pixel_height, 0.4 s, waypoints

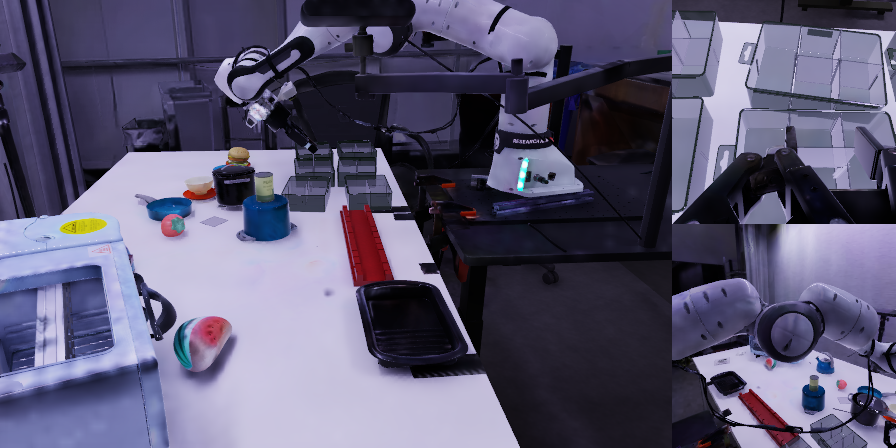R -70 432 1645, 74 67 5, 10 -3 -99, 48. Camera 534, 0 38 92, 100 0 0

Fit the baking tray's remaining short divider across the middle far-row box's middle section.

R313150096499500500487
